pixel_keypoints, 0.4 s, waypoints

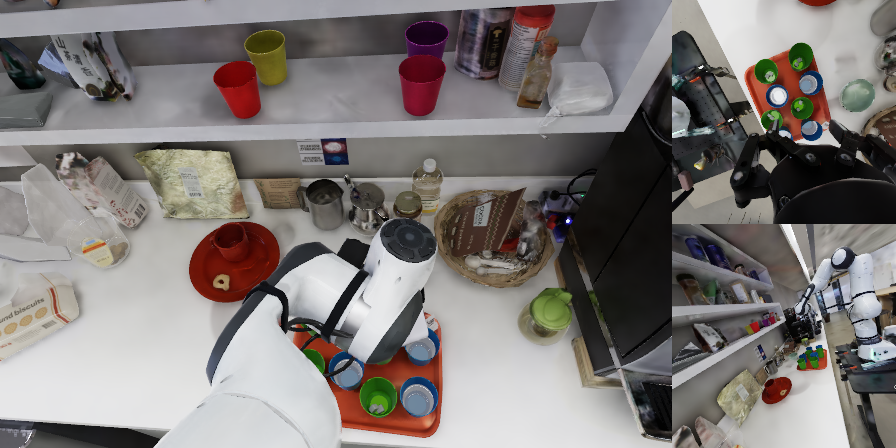R 72 189 801, -5 51 86, 47 -75 47, 87. Camera 1029, -11 -56 -82

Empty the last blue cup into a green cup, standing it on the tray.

done
